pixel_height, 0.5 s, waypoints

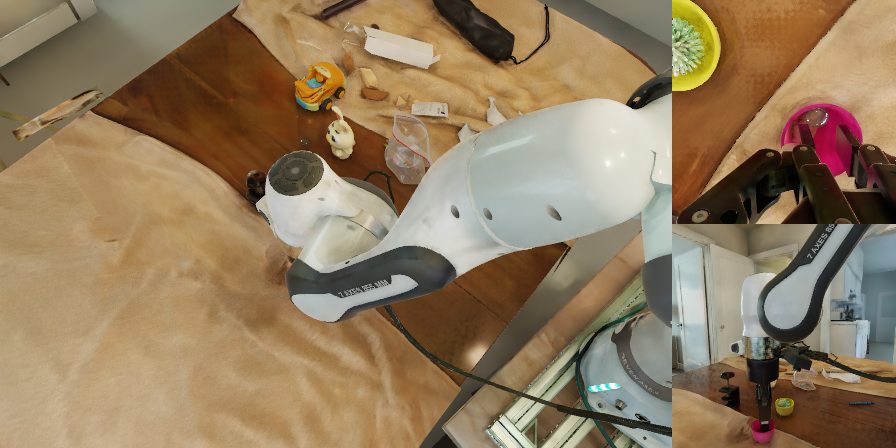R -59 851 330, 1 100 0, -6 0 -100, 25. Camera 896, -2 89 46, 100 2 0

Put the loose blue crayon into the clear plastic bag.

R311274046500501500508
